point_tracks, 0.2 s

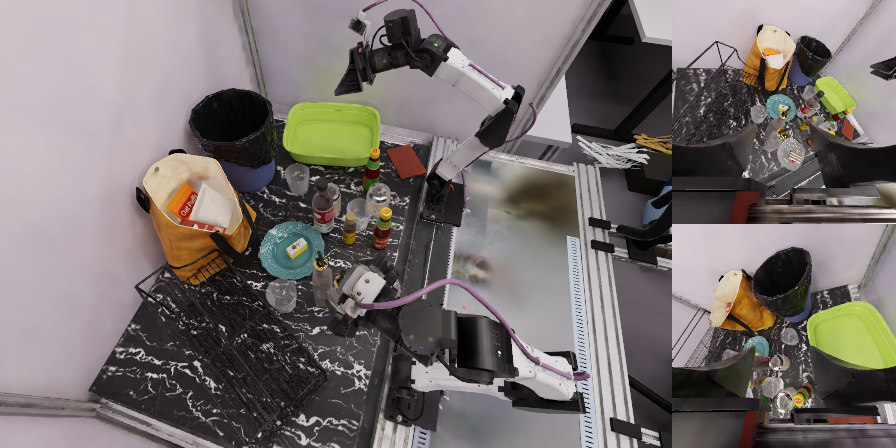R 17 -380 911, -94 10 33, 22 -57 79, 86. L 15 106 599, -73 -45 51, 58 -81 12, 86. Camera 972, 0 -52 -86
0: (385.4, 74.2, 0.871)
1: (337.9, 90.0, 0.869)
2: (345.8, 80.6, 0.953)
10: (399.6, 323.0, 0.538)
11: (361.0, 258.7, 0.606)
12: (327.0, 307.7, 0.593)

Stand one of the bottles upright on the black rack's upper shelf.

0: (386.9, 61.4, 0.884)
1: (341.0, 79.3, 0.882)
2: (346.2, 65.1, 0.957)
10: (399.5, 331.1, 0.551)
11: (370.1, 267.6, 0.633)
12: (331.8, 309.9, 0.616)
